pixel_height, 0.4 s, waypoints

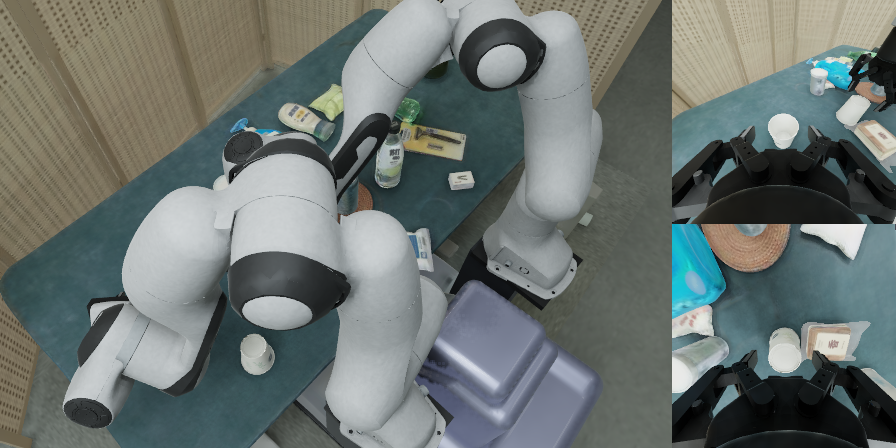R -148 1032 579, 1 100 0, 42 0 -91, 85. L -374 982 422, -7 58 81, 100 0 8, 85. Camera 1121, 1 86 52, 100 -1 0

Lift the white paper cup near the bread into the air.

R263245068501500500473 L146295140500500500501
